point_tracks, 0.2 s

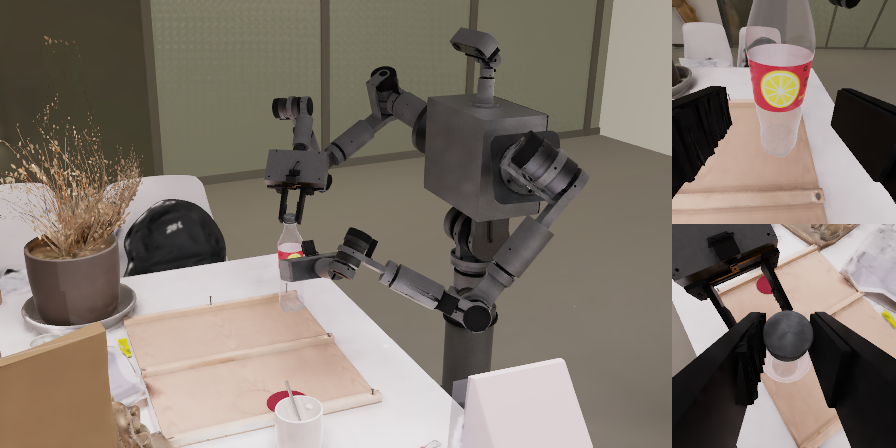R -107 -18 1851, -12 92 -36, -98 -6 16, 29. L -82 91 1821, -32 0 95, 94 -12 32, 72. Camera 928, 0 -94 -34
0: (297.2, 170.3, 1.895)
1: (300.6, 217.1, 1.847)
2: (280.1, 215.9, 1.855)
10: (315.9, 266.3, 1.707)
11: (319.2, 261.0, 1.835)
12: (281.1, 266.5, 1.806)

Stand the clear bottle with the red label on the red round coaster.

0: (297.9, 169.7, 1.893)
1: (300.3, 216.5, 1.846)
2: (281.8, 215.4, 1.853)
10: (315.1, 266.3, 1.710)
11: (317.8, 259.9, 1.839)
12: (279.8, 265.5, 1.808)
